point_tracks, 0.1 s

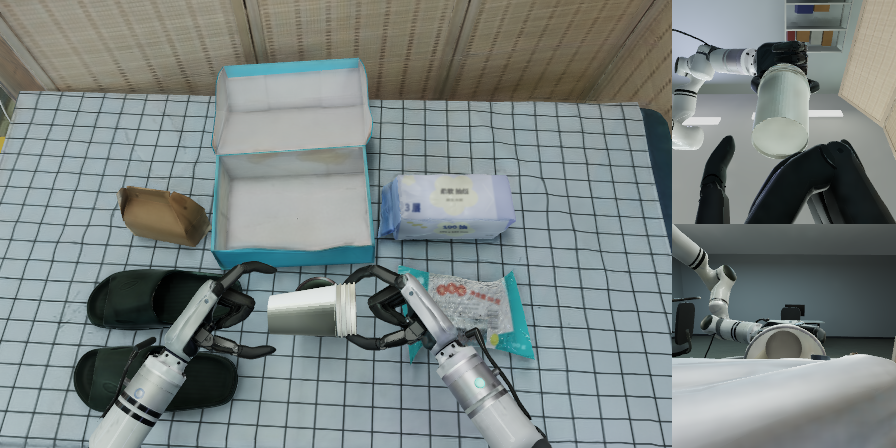R 21 117 657, -98 -4 -19, -4 -93 37, 63, tips -23 84 128, -37 135 142, -31 78 85, -43 79 67, -60 77 59. L -91 119 659, 96 -11 -24, -1 -93 38, 96, tips 15 72 140, 25 154 146, 30 81 88, 41 81 70, 55 84 57. Camera 870, -1 -38 -92
0: (435.3, 310.7, 0.680)
1: (353.2, 341.4, 0.642)
2: (350.3, 280.7, 0.673)
3: (-0.023, 0.084, 0.128)
4: (-0.037, 0.135, 0.142)
5: (-0.031, 0.078, 0.085)
6: (-0.043, 0.079, 0.067)
7: (-0.060, 0.077, 0.059)
10: (189.6, 317.5, 0.687)
11: (270.2, 270.5, 0.681)
12: (266.9, 355.6, 0.637)
13: (0.015, 0.072, 0.140)
14: (0.025, 0.154, 0.146)
15: (0.030, 0.081, 0.088)
16: (0.041, 0.081, 0.070)
17: (0.055, 0.084, 0.057)

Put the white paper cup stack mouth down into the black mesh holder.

0: (435.9, 313.0, 0.682)
1: (354.1, 340.2, 0.643)
2: (352.2, 282.3, 0.673)
4: (-0.037, 0.136, 0.142)
10: (194.6, 317.5, 0.687)
11: (275.2, 270.3, 0.680)
12: (272.3, 355.5, 0.636)
